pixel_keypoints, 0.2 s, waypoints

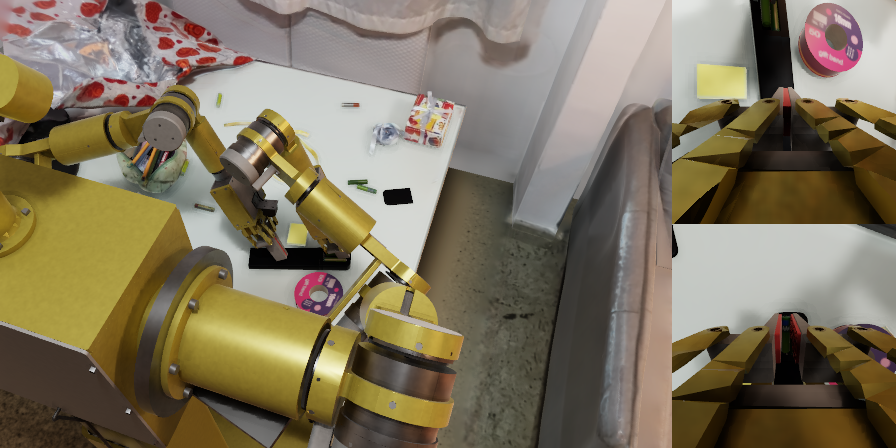R 12 48 1182, 30 56 78, -2 82 -58, 9. L -111 55 1183, 42 72 55, -13 65 -75, 0. Camera 1032, 0 -58 -82

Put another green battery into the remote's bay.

R485485500504531498504543502 L413475501441548501443538501
